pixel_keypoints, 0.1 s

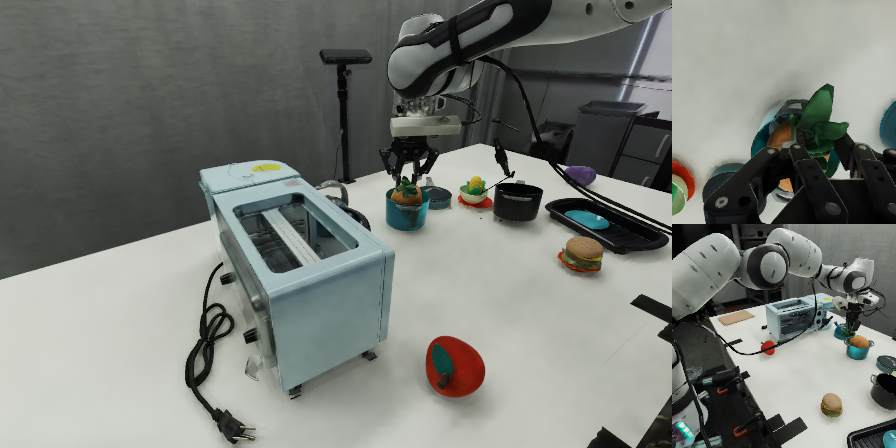R 170 -95 801, 2 87 50, -100 2 0, 30. Camera 458, -2 -86 -50

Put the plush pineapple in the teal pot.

R572381516570452517562452517
